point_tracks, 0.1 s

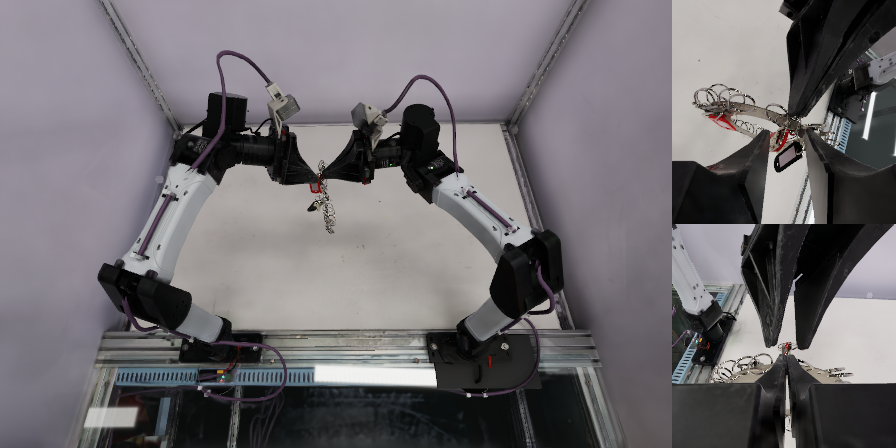R -17 -108 754, -99 13 -4, -13 -85 50, 2. L -53 -106 758, 91 2 40, 35 48 -81, 30. Camera 951, -1 -49 -87
0: (385.1, 164.8, 0.759)
1: (328.5, 176.0, 0.749)
2: (327.2, 167.8, 0.760)
10: (252.4, 168.1, 0.710)
11: (314.2, 177.2, 0.738)
12: (307.2, 168.5, 0.778)

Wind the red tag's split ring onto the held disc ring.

0: (385.1, 164.8, 0.759)
1: (328.4, 175.7, 0.749)
2: (327.3, 168.1, 0.759)
10: (253.1, 168.5, 0.711)
11: (314.4, 178.1, 0.742)
12: (307.6, 168.3, 0.780)
